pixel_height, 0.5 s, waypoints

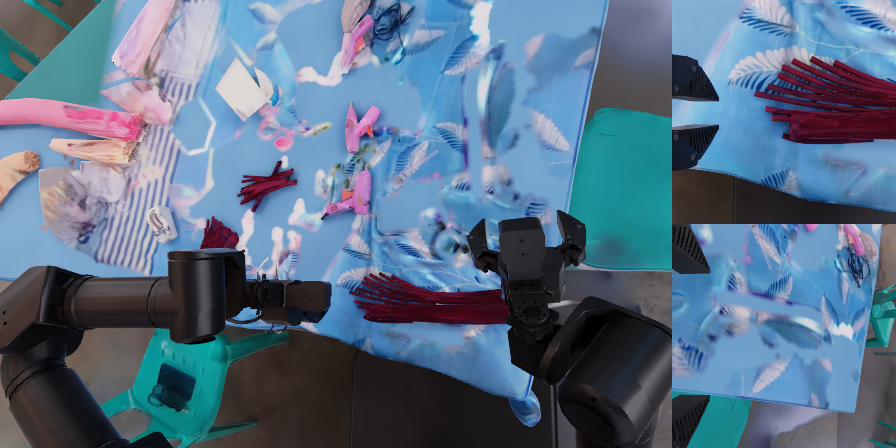R 8 730 148, -5 69 72, 100 2 4, 106. L -390 795 10, 3 100 1, -5 1 -100, 23. Camera 865, -40 90 20, 91 41 0

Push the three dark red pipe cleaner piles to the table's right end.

R479266115473502500490 L264280076500510501528
